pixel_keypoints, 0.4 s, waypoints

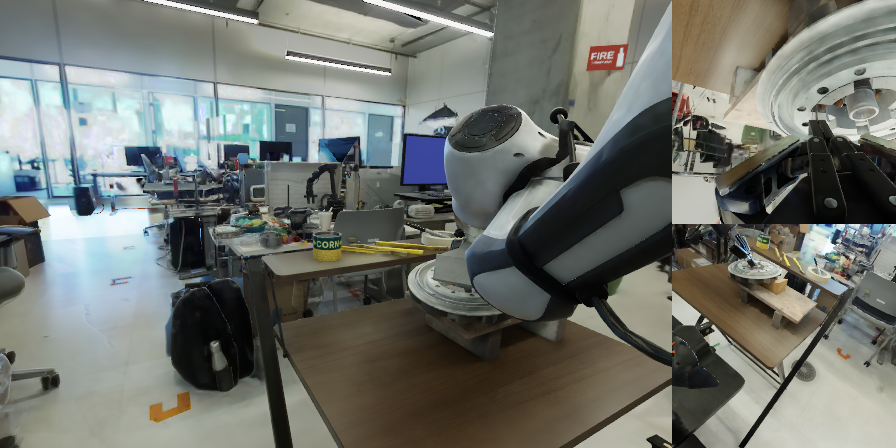R 280 85 586, 38 53 75, -86 -9 50, 3. Camera 358, 2 -98 -20

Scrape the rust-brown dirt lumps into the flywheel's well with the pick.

R643520521651571521640568516
